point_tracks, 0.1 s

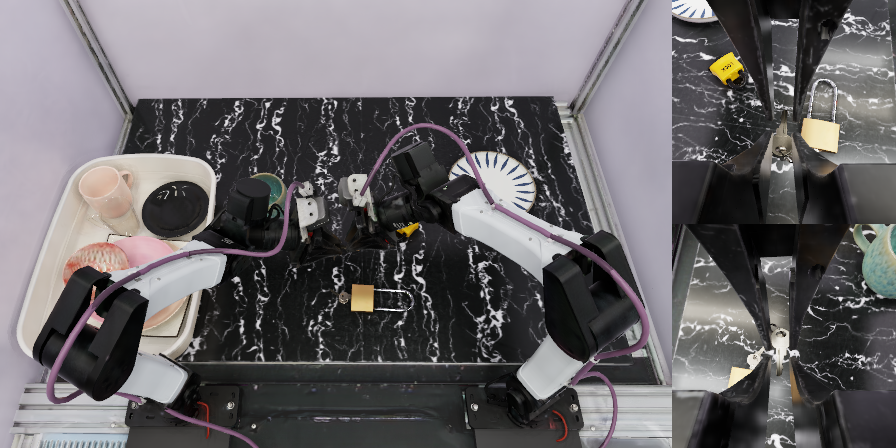R 26 32 913, -86 34 39, -11 -86 50, 16. L 0 39 920, 95 3 32, 14 86 -49, 18. Camera 962, -2 -51 -86
0: (409.8, 218.9, 0.866)
1: (351.3, 249.8, 0.904)
2: (348.9, 232.7, 0.922)
10: (272.1, 244.0, 0.881)
11: (337.5, 254.2, 0.911)
12: (334.6, 236.1, 0.930)

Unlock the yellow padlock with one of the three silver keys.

0: (427.4, 213.9, 0.860)
1: (368.4, 245.1, 0.902)
2: (366.5, 228.3, 0.921)
10: (266.2, 242.7, 0.877)
11: (331.6, 248.5, 0.910)
12: (330.2, 238.8, 0.920)
